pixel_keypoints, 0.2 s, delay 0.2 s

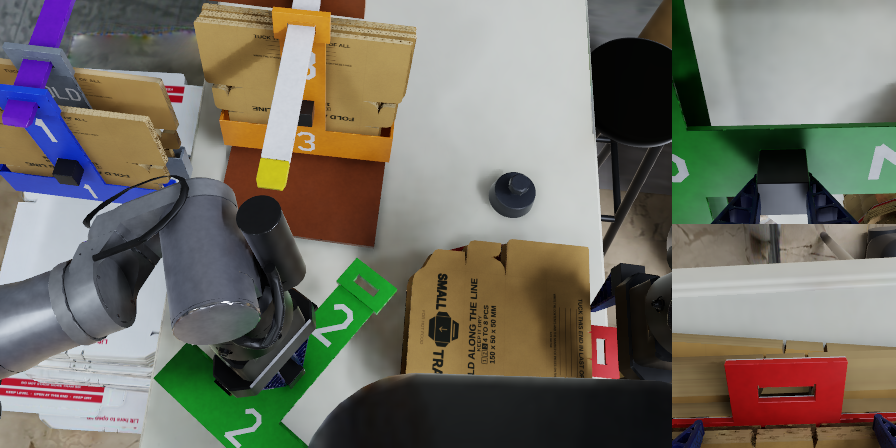R 315 149 802, -10 35 93, -10 93 -36, 95. L -54 166 757, 14 48 86, 65 -71 29, 26. Camera 891, 0 -36 -93

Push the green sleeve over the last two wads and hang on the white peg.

R813654500758613501762760499 L470635478498684475476705486
